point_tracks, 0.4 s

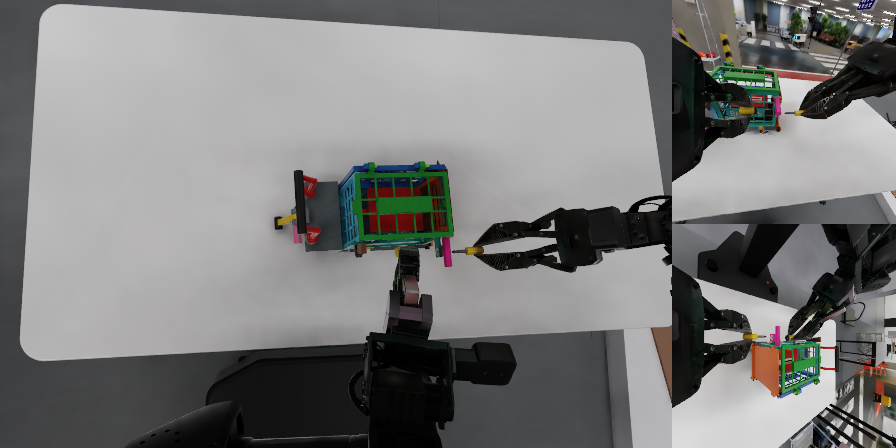R 230 41 764, -81 15 57, -7 -99 15, 12. L 106 48 740, 10 -58 81, -7 80 59, 15. Camera 843, 18 -16 -97
0: (563.2, 240.2, 0.695)
1: (482.7, 259.8, 0.761)
2: (480.4, 239.9, 0.766)
10: (406.0, 312.5, 0.644)
11: (403.2, 263.8, 0.751)
12: (406.7, 246.4, 0.730)

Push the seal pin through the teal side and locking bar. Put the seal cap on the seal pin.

0: (559.3, 239.8, 0.695)
1: (478.5, 256.0, 0.761)
2: (477.0, 243.4, 0.764)
10: (406.4, 312.7, 0.644)
11: (404.4, 260.4, 0.746)
12: (406.4, 250.5, 0.735)
